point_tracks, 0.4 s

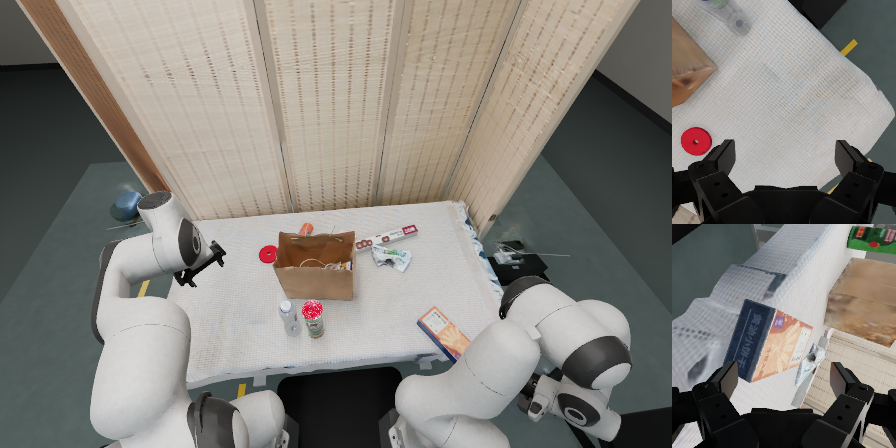R 500 459 999, -66 -21 72, -49 -60 -63, 80. L -387 151 894, 1 62 78, -68 58 -45, 85. Camera 1165, -1 -62 -79
0: (524.5, 381.2, 0.912)
1: (487.1, 364.7, 1.030)
2: (481.8, 355.5, 0.967)
10: (192.2, 252.3, 0.800)
11: (192.0, 285.8, 0.871)
12: (222.5, 263.1, 0.918)

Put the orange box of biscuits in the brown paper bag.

0: (518.7, 396.5, 0.931)
1: (481.5, 374.6, 1.046)
2: (484.8, 360.7, 0.986)
10: (192.2, 252.3, 0.800)
11: (192.1, 285.8, 0.871)
12: (222.6, 263.1, 0.918)
